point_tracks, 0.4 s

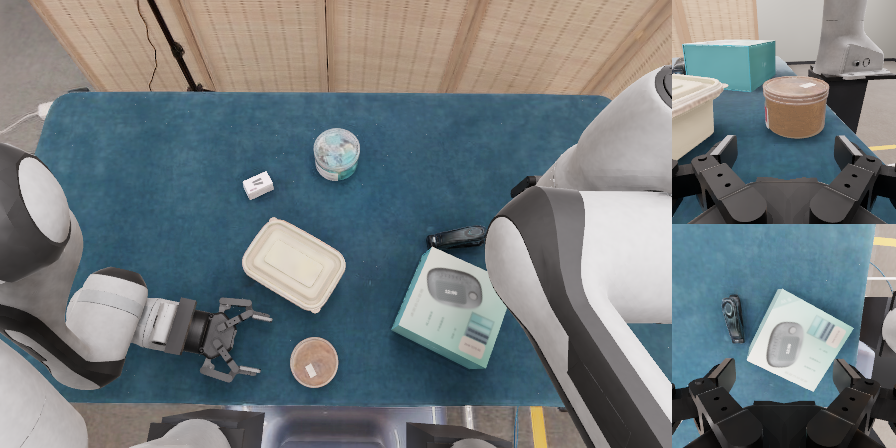R 251 39 575, 2 38 93, 2 93 -38, 85. L -137 226 782, 96 24 15, -18 92 -35, 85. Camera 845, 0 -36 -93
0: (559.7, 218.2, 0.464)
1: (511.0, 217.4, 0.595)
2: (525.3, 289.9, 0.556)
10: (198.4, 331.8, 0.764)
11: (256.1, 374.2, 0.763)
12: (269.5, 316.9, 0.800)

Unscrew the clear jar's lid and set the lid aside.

0: (445.1, 239.5, 0.520)
1: (407.7, 237.4, 0.649)
2: (445.4, 296.5, 0.614)
10: (240.4, 344.5, 0.767)
11: (296.3, 388.9, 0.766)
12: (309.7, 331.6, 0.803)
